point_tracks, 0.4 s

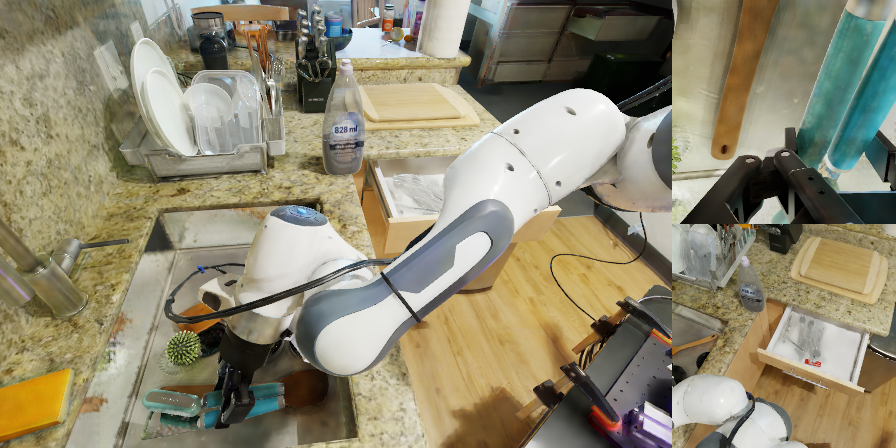R -179 284 512, -39 87 31, 36 45 -82, 54. Camera 504, 2 -73 -68
0: (245.4, 348.0, 0.475)
1: (220.2, 385.0, 0.542)
2: (223.6, 427.8, 0.481)

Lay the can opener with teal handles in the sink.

0: (238.9, 374.3, 0.507)
1: (216.2, 416.0, 0.558)
2: (217.6, 435.9, 0.530)
